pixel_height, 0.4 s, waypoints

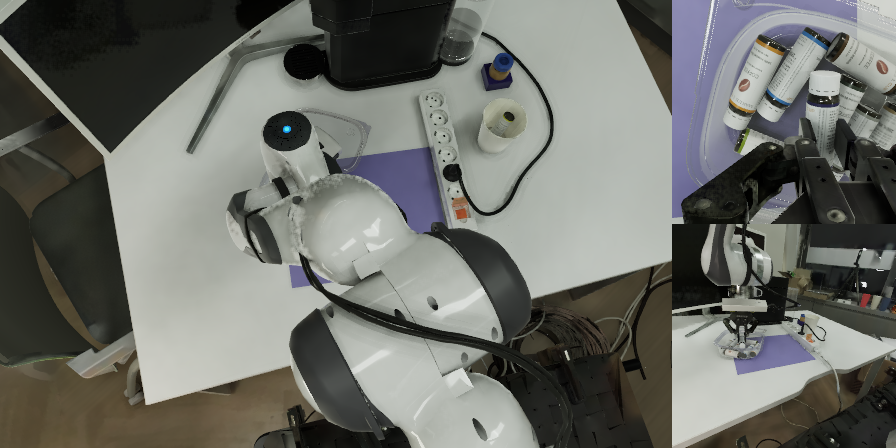R -68 1108 369, 0 100 0, -100 0 -2, 22. Camera 1163, 0 96 29, 100 0 0

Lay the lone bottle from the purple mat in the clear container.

R302208056500500500478
